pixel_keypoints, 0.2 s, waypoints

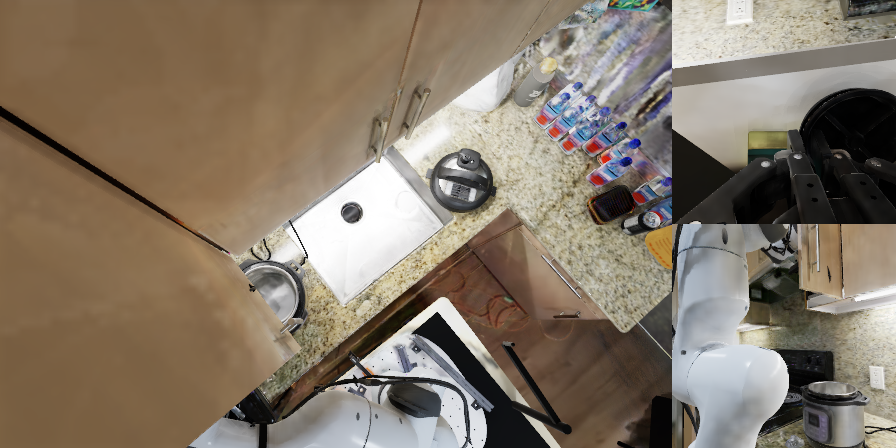R -362 93 846, -31 -42 85, -89 45 -10, 8. Camera 1690, 0 -22 -98

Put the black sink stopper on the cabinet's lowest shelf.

R312620499325559499306574498
